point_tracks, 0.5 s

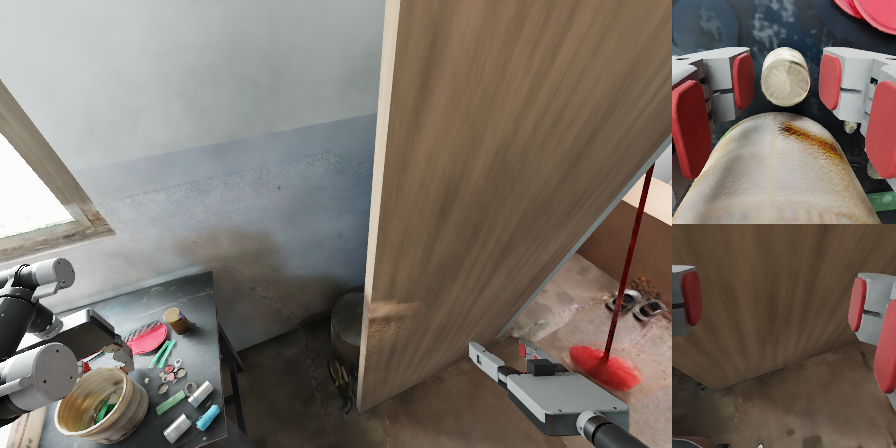R 409 313 732, 0 -3 100, 100 -2 0, 106. L -613 413 814, 0 71 71, 87 -35 35, 52. Base. Camera 892, 0 -72 -70
0: (530.6, 374.7, 0.612)
1: (473.5, 348.9, 0.731)
2: (523.6, 347.9, 0.732)
10: (91.3, 355.0, 0.729)
11: (131.3, 364.9, 0.826)
12: (102.0, 378.5, 0.801)
base: (0.000, 0.000, 0.000)

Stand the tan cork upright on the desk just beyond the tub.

0: (530.6, 374.8, 0.612)
1: (473.6, 348.9, 0.731)
2: (523.6, 348.0, 0.732)
10: (77.2, 346.2, 0.690)
11: (122.3, 357.5, 0.788)
12: (87.8, 373.2, 0.759)
